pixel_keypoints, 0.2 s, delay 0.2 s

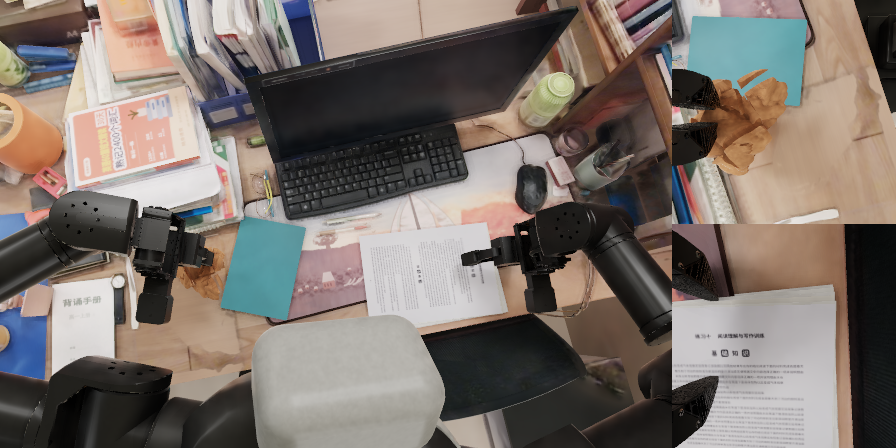R 331 86 1109, -22 23 95, -97 5 -23, 75. L -273 73 971, 0 22 98, -99 -13 3, 9. Camera 1118, 0 -21 -98

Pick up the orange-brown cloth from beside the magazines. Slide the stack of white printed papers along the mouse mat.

R639546499629558499595563499 L347539500361553500371555500
